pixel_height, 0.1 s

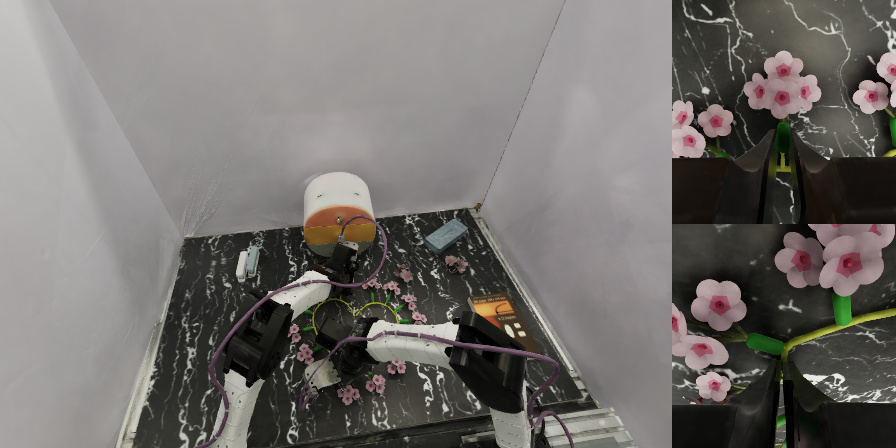R 28 874 313, -18 98 3, -47 -11 87, 5. L -1 859 558, 17 78 61, 96 0 -27, 9. Camera 892, -2 72 70, 100 3 0

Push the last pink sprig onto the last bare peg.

R355369018500500500495 L343291026495500500491
